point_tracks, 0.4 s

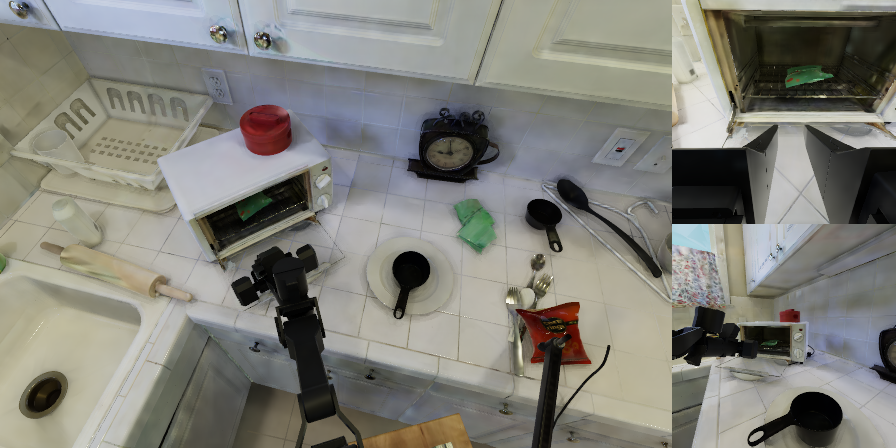R -162 76 829, -50 -48 72, 85 -43 30, 24. Camera 820, -1 -58 -82
0: (286.2, 289.0, 0.742)
1: (256.7, 261.3, 0.822)
2: (273.9, 252.6, 0.835)

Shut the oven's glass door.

0: (280.4, 339.8, 0.702)
1: (257.3, 307.5, 0.794)
2: (265.5, 303.0, 0.800)
